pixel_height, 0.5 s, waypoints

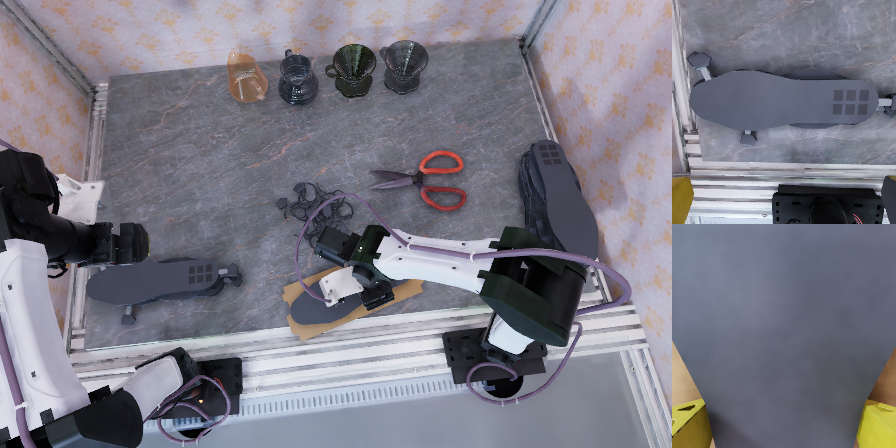R 55 858 167, 2 100 0, -39 1 92, 65. L -384 633 177, -6 99 16, 99 4 10, 92. Camera 878, -2 94 33, 100 2 0

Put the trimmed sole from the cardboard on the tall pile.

R370276077500499501459 L107250245500500500501
